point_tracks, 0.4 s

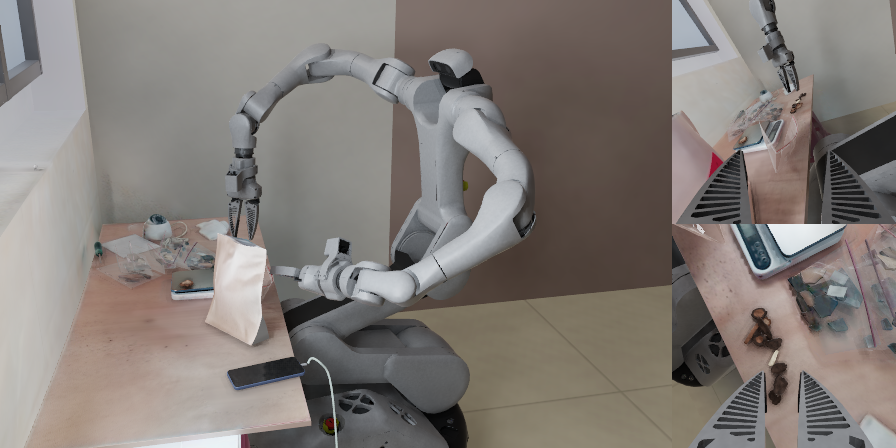R -285 32 2153, -4 97 22, -96 -10 26, 44. L -106 130 1729, -54 3 84, 81 31 50, 103. Base. Camera 834, 0 -94 -34
0: (243.4, 196.0, 2.127)
1: (252.8, 235.6, 2.145)
2: (233.4, 233.5, 2.162)
10: (318.0, 278.6, 1.628)
11: (313.4, 283.5, 1.760)
12: (271.6, 270.0, 1.698)
base: (0.000, 0.000, 0.000)

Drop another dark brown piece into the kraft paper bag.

0: (246.7, 196.0, 2.147)
1: (256.2, 235.1, 2.167)
2: (236.8, 233.0, 2.184)
10: (318.1, 278.6, 1.628)
11: (313.6, 283.6, 1.761)
12: (271.4, 269.9, 1.698)
